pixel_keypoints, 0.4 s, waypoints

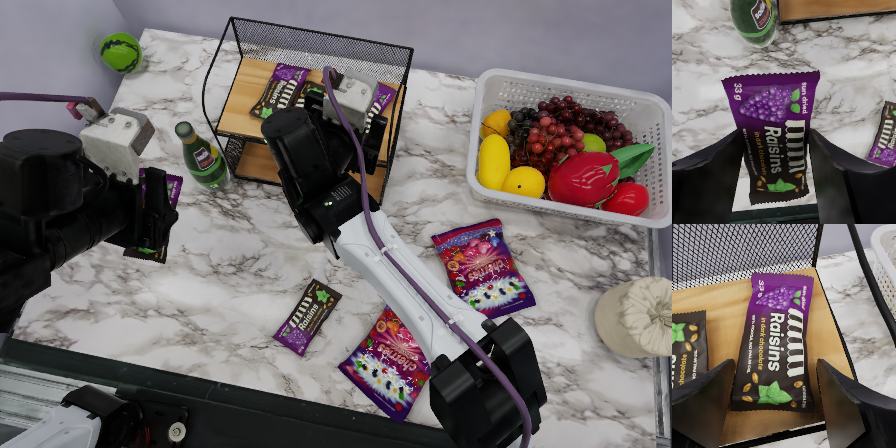R 31 -156 681, 40 -73 55, 91 38 -16, 66. L -247 -23 580, 21 -40 89, 96 27 -10, 52. Camera 779, -1 -33 -94

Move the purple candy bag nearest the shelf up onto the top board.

R466481399480380412530410409 L255533500332480503305469497
